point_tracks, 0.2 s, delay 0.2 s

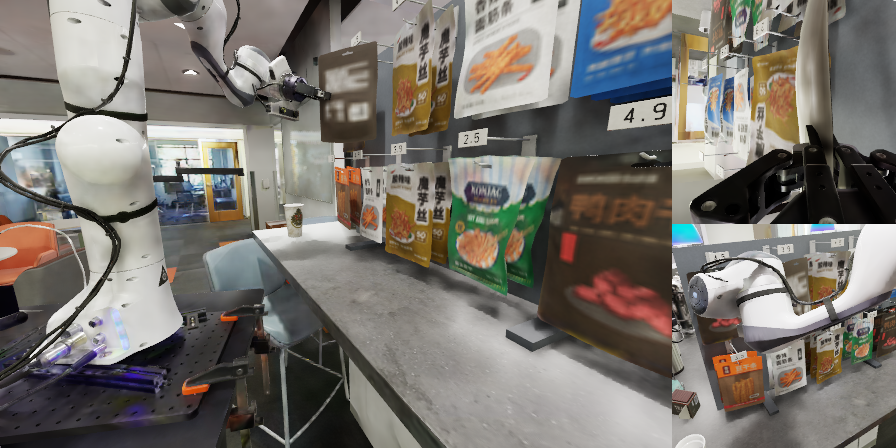R -23 -391 831, 80 39 -46, 55 -14 83, 7. Camera 291, -3 -98 -19
0: (299.7, 89.8, 0.886)
1: (325.9, 95.3, 0.820)
2: (330.9, 97.5, 0.842)

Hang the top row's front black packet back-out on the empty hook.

0: (305.4, 91.3, 0.899)
1: (332.8, 96.5, 0.836)
2: (337.3, 98.4, 0.859)
